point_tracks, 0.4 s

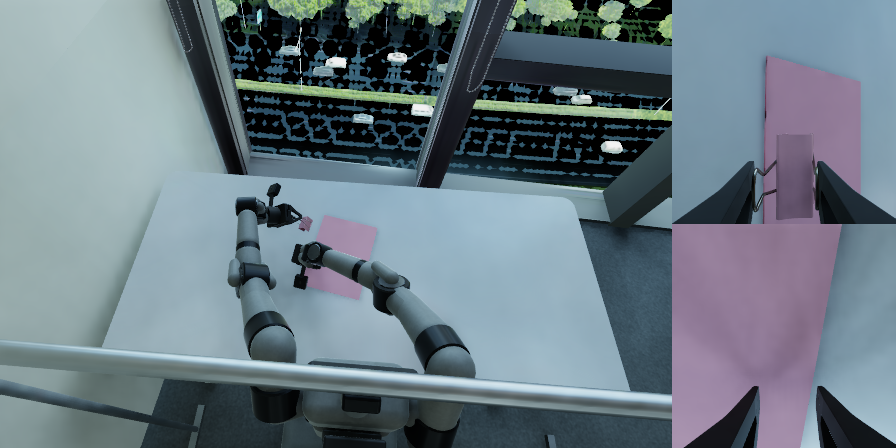R -86 127 1370, 8 21 97, -96 -23 13, 30. L -140 -23 1354, 69 6 72, 72 -19 -67, 32. Camera 1259, 2 -52 -85
0: (306.5, 255.0, 1.253)
1: (318.5, 261.3, 1.367)
2: (305.1, 257.9, 1.373)
10: (268.3, 214.9, 1.267)
11: (301.1, 216.1, 1.336)
12: (291.4, 219.1, 1.371)

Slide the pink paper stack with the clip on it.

0: (305.6, 255.4, 1.257)
1: (313.4, 260.8, 1.373)
2: (308.0, 259.3, 1.375)
10: (268.3, 214.9, 1.267)
11: (300.6, 216.2, 1.338)
12: (291.8, 218.9, 1.369)
